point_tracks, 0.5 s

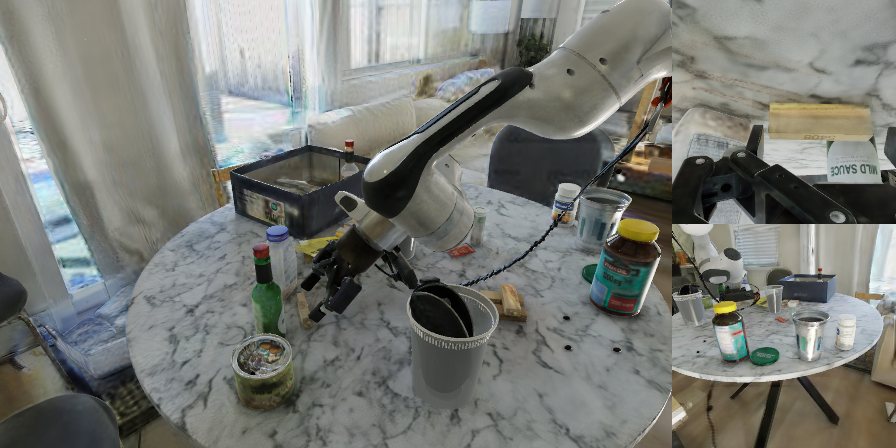R -50 142 768, -66 73 21, 22 44 -87, 88. Camera 499, -3 -89 -45
0: (352.4, 255.8, 0.743)
1: (303.0, 286.5, 0.815)
2: (312.8, 323.5, 0.721)

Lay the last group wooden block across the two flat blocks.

0: (348.7, 262.8, 0.751)
1: (299.2, 292.7, 0.821)
2: (308.5, 329.6, 0.726)
